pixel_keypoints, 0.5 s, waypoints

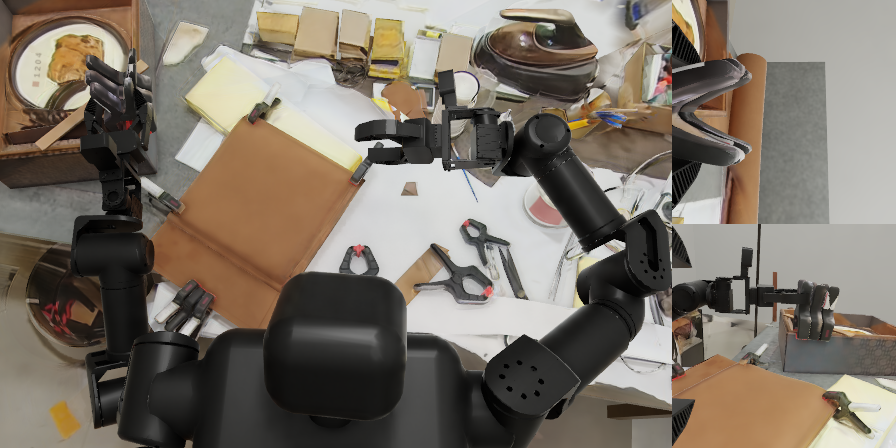R 33 -143 1005, -95 2 30, 30 25 92, 94. L -425 -252 1067, -16 -94 31, 99 -14 6, 67. Camera 1167, 1 -36 -93

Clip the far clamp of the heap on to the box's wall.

R583378500509365500526400500 L286389506314302507255314506
